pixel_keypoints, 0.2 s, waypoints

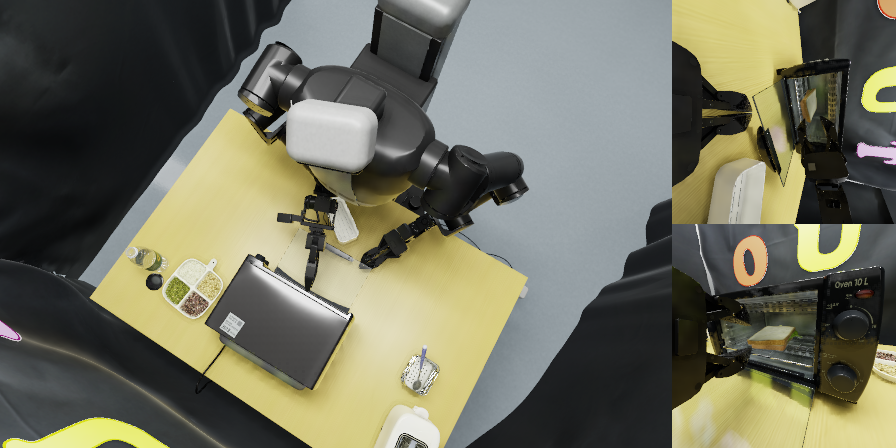R -82 190 1337, -16 99 4, 6 -3 100, 44. L 85 138 1448, -80 56 20, -53 -82 21, 0. Camera 1455, 0 -25 -97

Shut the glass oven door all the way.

R480532501472594498475588504 L556533500
